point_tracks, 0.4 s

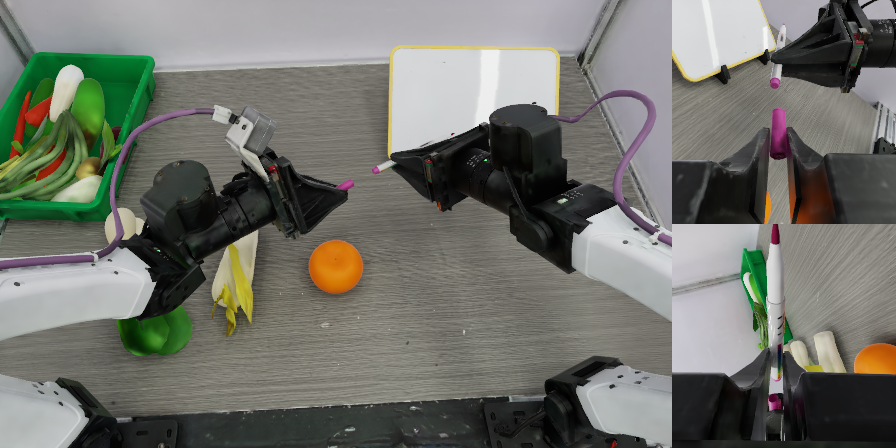R 93 -86 683, -48 -40 78, 24 80 55, 9. L -4 -43 649, 83 -47 30, 50 40 -77, 11. Camera 723, -1 -54 -84
0: (463.9, 190.9, 0.589)
1: (402.2, 151.2, 0.675)
2: (405.7, 169.7, 0.691)
10: (250.7, 234.4, 0.613)
11: (338.7, 194.8, 0.637)
12: (326.7, 186.4, 0.661)

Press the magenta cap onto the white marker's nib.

0: (463.4, 192.1, 0.588)
1: (401.3, 155.4, 0.676)
2: (403.8, 168.2, 0.687)
10: (232.4, 246.2, 0.611)
11: (319.9, 206.1, 0.640)
12: (312.7, 200.4, 0.656)
